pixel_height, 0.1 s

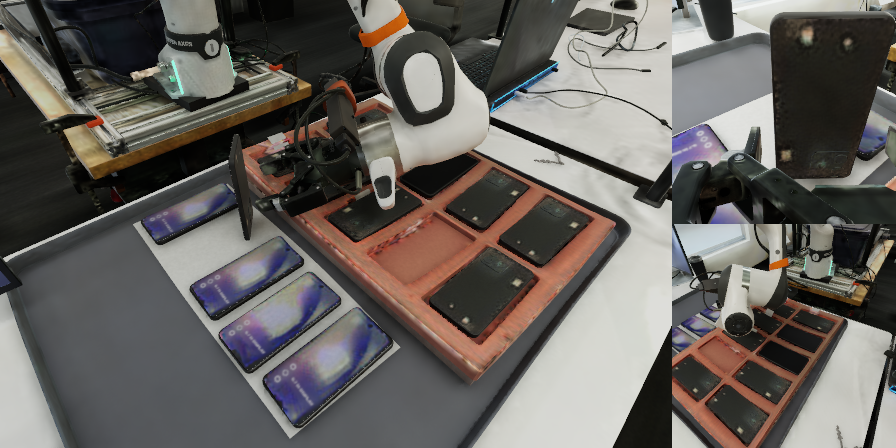R -113 374 469, -94 33 -7, -8 0 100, 88. Camera 466, 1 69 72, 100 -2 0

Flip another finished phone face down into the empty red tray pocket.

R251191086501499498501
